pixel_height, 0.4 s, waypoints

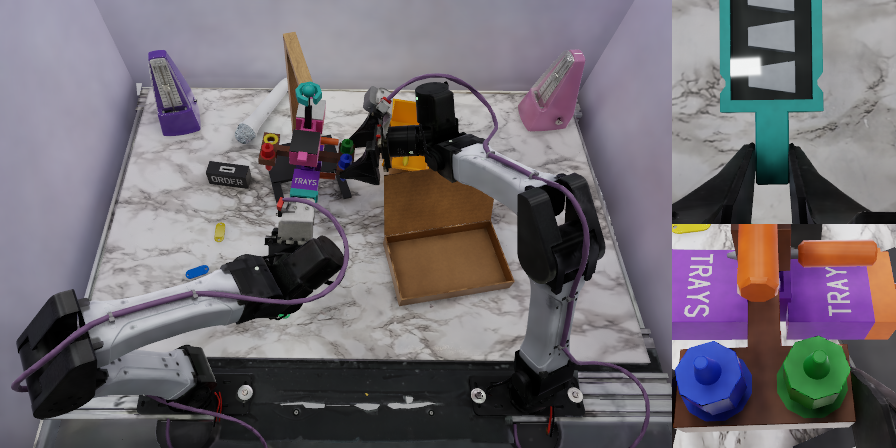R 33 766 594, -97 22 10, 11 4 99, 70. L -65 813 396, 1 58 81, 100 3 -3, 14. Camera 936, 1 87 50, 100 -1 0

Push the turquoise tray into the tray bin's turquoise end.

R347157171500500500487 L293247128500509499487
